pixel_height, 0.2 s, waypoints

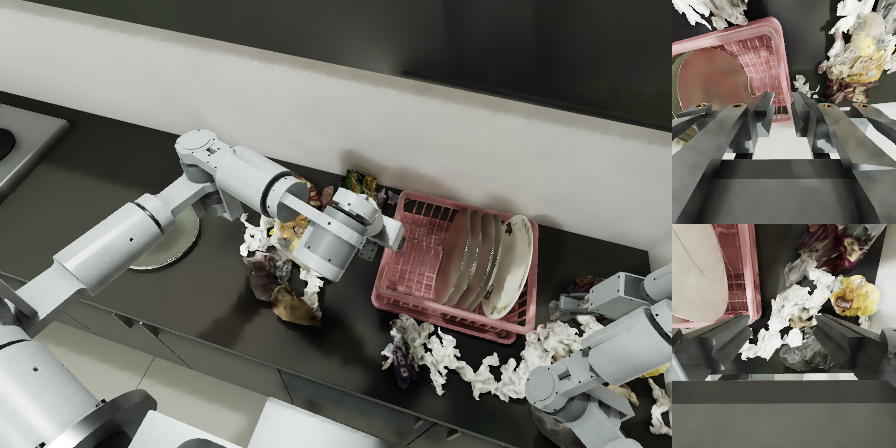R 484 768 288, 5 99 15, 95 0 -32, 67. L 96 715 443, 21 89 41, -89 0 46, 20. Camera 981, 0 83 56, 100 0 0

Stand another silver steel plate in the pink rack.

R585320215500500500502 L350236250504498520502
